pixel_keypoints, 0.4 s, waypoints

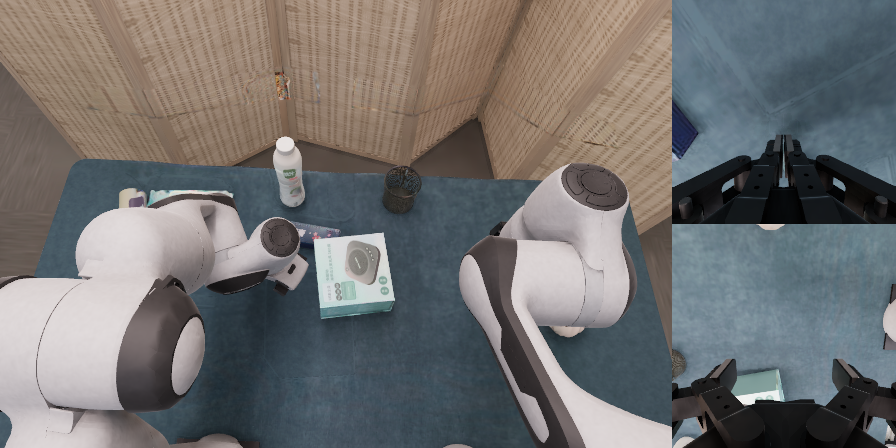R 272 98 784, -2 43 90, -5 90 -43, 85. L -192 105 1066, -30 25 92, -48 80 -37, 2. Camera 1047, 2 -43 -90

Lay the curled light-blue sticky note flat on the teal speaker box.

L424545444413564450417556448
